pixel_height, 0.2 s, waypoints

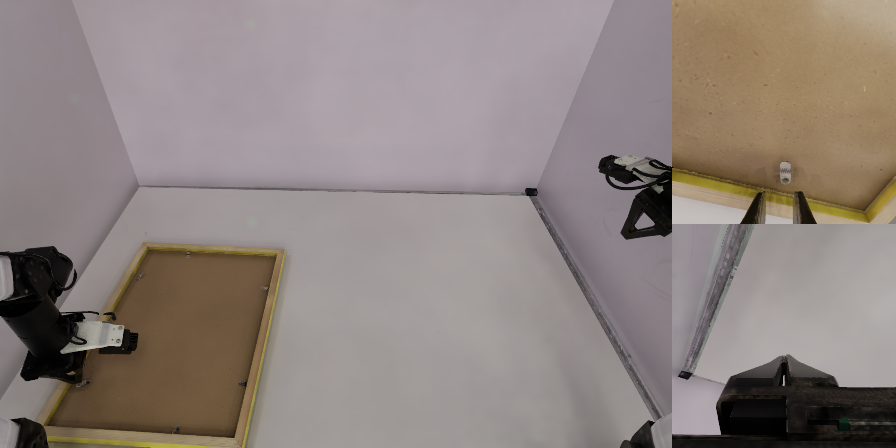R 479 431 489, -17 95 28, -87 -1 -49, 0. L -427 644 357, -1 100 0, 25 1 -97, 18. Camera 688, 1 65 76, 100 -1 0

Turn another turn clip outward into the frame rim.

R630231256499500500500 L082380026499501500499
